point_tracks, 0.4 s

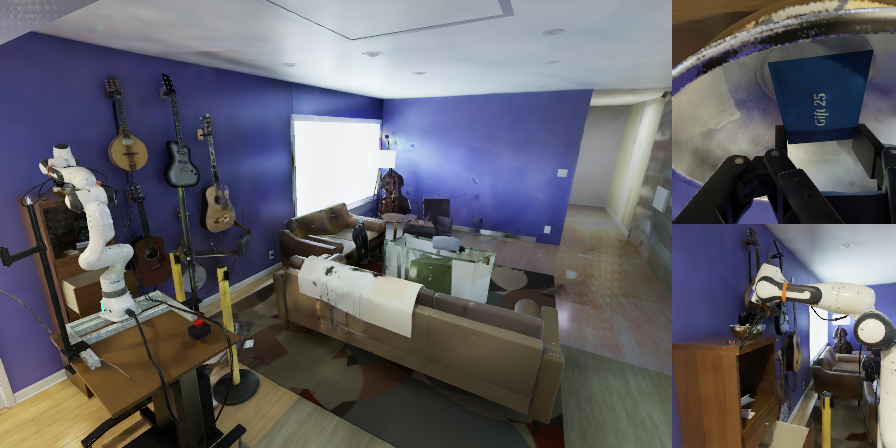R -1784 -234 2125, -41 67 62, -70 20 -68, 51. Camera 1016, 0 -96 -28
0: (66.1, 175.0, 2.051)
1: (74.9, 188.2, 2.149)
2: (61.3, 189.6, 2.101)

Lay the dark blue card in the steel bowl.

0: (67.4, 177.9, 2.061)
1: (71.8, 192.0, 2.140)
2: (65.9, 192.6, 2.118)
